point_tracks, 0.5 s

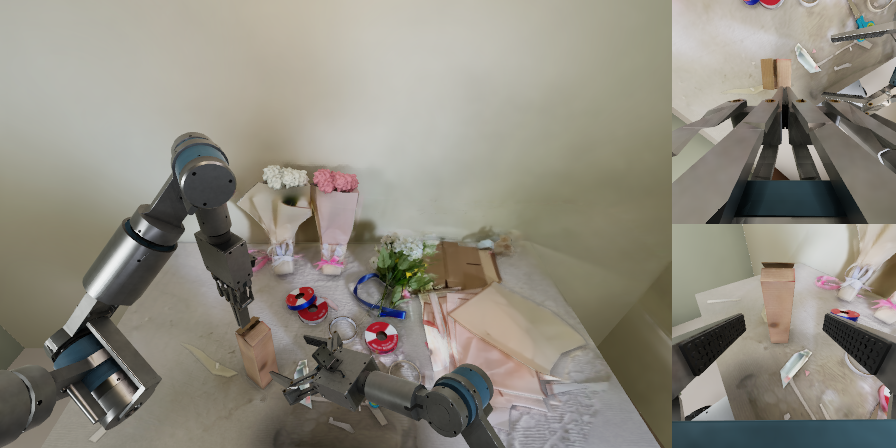R -100 281 680, -69 9 72, 60 -48 64, 93. L -186 191 641, 0 79 61, 80 37 -48, 0. Base. Camera 806, 0 -80 -61
0: (326.3, 369.3, 0.594)
1: (269.2, 377.1, 0.644)
2: (306.4, 337.1, 0.716)
10: (231.1, 277.7, 0.568)
11: (246.4, 321.7, 0.636)
12: (239.8, 316.6, 0.646)
base: (0.000, 0.000, 0.000)

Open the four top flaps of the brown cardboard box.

10: (231.1, 277.8, 0.568)
11: (246.4, 321.8, 0.636)
12: (239.8, 316.7, 0.646)
base: (0.023, -0.003, 0.000)
